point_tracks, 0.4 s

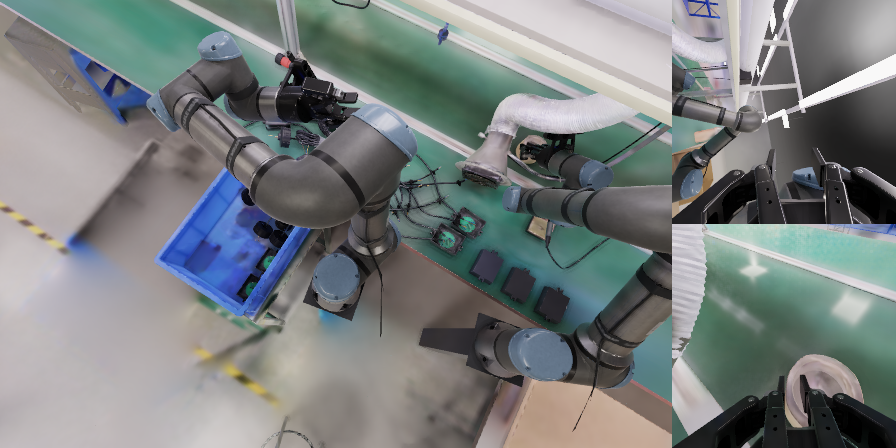R 652 -266 1146, -11 -47 88, 99 -15 4, 20. L 39 -235 663, 88 17 -44, -37 -32 -87, 44. Camera 1239, 0 -30 -96
0: (549.3, 156.9, 1.041)
1: (520.3, 147.4, 1.145)
2: (531.7, 145.8, 1.147)
10: (305.0, 104.8, 0.716)
11: (350.4, 95.0, 0.635)
12: (360.8, 115.3, 0.691)

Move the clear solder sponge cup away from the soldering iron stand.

0: (552.6, 158.3, 1.028)
1: (521.4, 148.8, 1.132)
2: (536.1, 146.7, 1.134)
10: (305.1, 104.7, 0.716)
11: (350.5, 95.0, 0.635)
12: (360.9, 115.2, 0.691)
